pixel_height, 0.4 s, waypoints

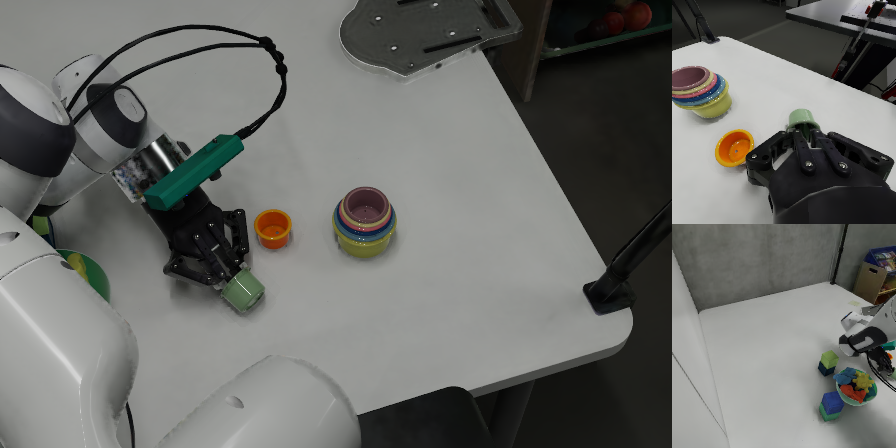R -122 1125 701, 57 62 -54, -65 -6 -76, 15. Camera 1152, 0 81 58, 100 0 0

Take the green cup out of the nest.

R243285024500501490522
